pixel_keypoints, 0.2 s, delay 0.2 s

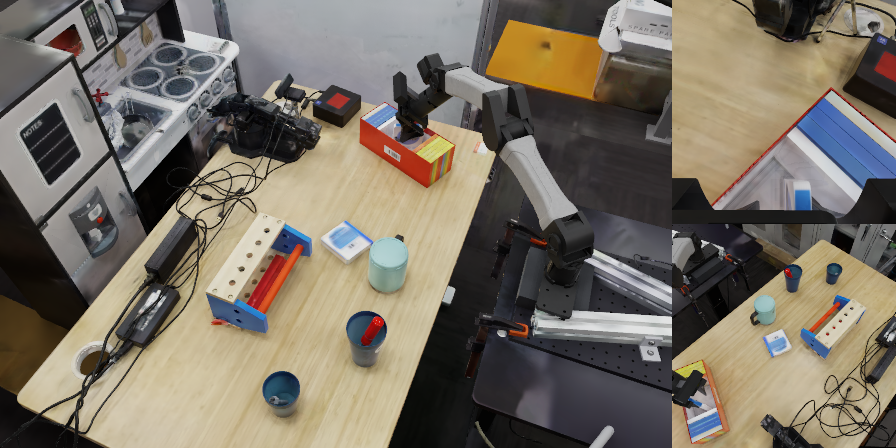R 190 -254 1636, -66 41 63, 3 -82 57, 44. Camera 1178, -1 -64 -77

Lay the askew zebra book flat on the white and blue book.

R600330500567368507567360492
